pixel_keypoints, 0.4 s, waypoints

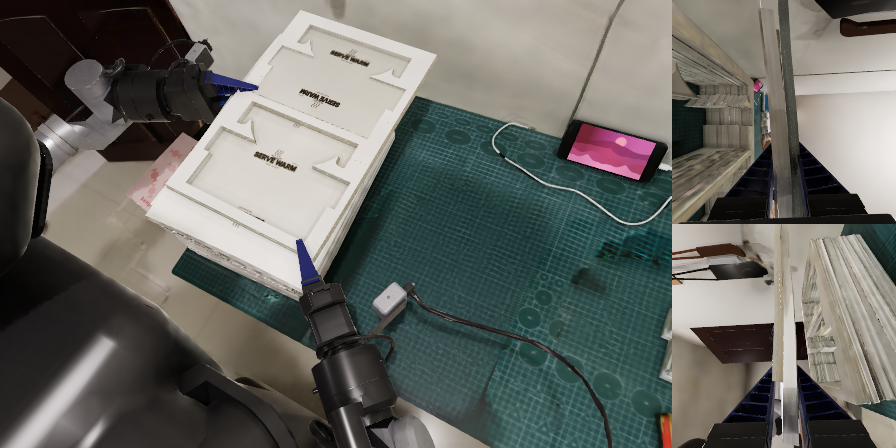R -46 35 623, -28 -85 44, 12 42 90, 25. L -137 -223 748, 99 -3 -12, -12 -40 -91, 27. Camera 798, -16 -42 -89

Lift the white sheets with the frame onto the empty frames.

R466627561443512577446521539 L340314556401301578405312544
